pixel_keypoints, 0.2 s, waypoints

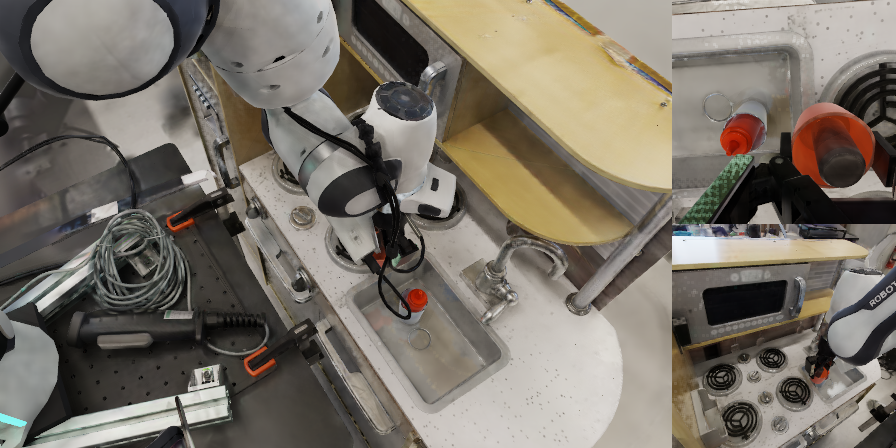R 74 40 906, -3 54 84, -49 -74 45, 57. Camera 883, 0 -53 -85

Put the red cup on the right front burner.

R539449534541521541529497521
